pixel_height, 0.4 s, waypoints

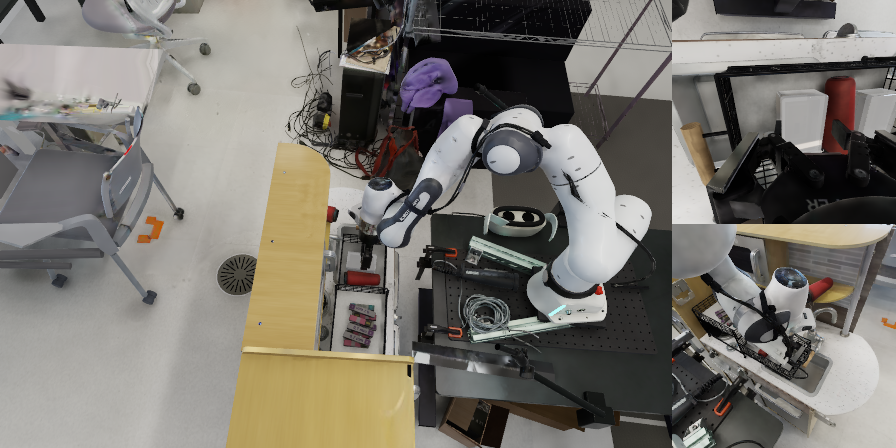R 96 1388 686, -8 97 -24, -10 -25 -96, 69. Camera 1469, 0 86 51, 100 0 0

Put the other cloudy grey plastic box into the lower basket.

R364266082491498500500
